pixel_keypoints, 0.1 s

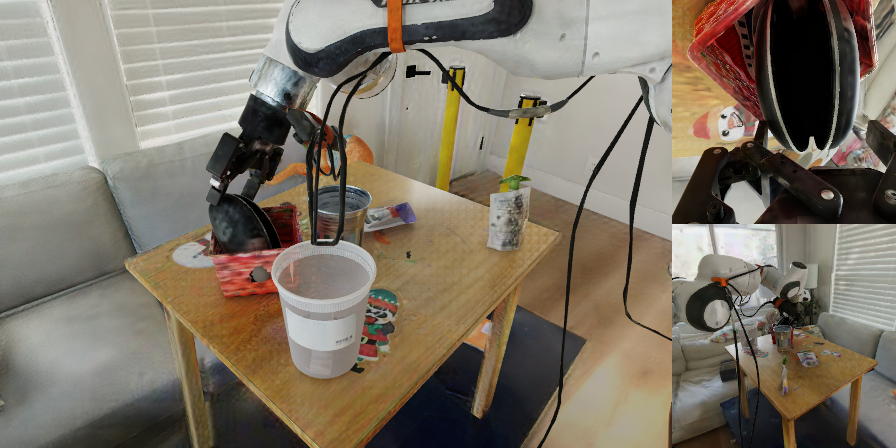R -164 -32 663, -45 86 23, -33 8 -94, 88. Camera 435, 0 -85 -52

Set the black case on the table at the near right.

R426365501414468503374473503
